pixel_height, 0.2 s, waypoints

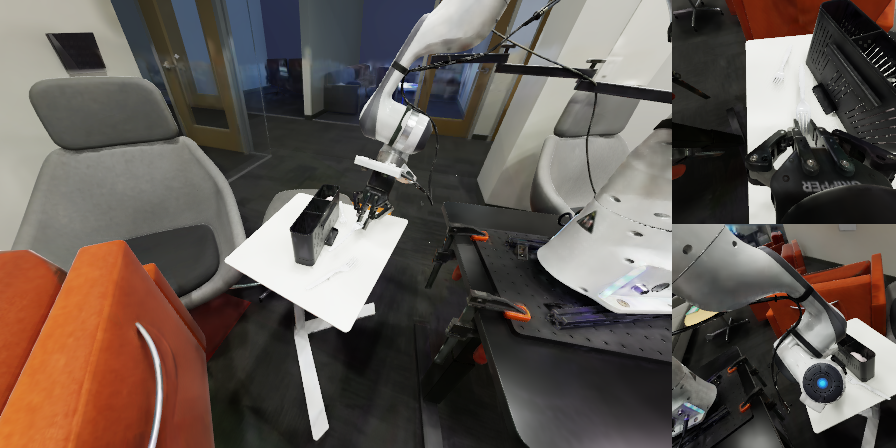R 91 425 553, -39 78 -50, -79 0 61, 21. Camera 468, 2 61 79, 100 -3 0

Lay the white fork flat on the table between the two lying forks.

R362227031501501499479
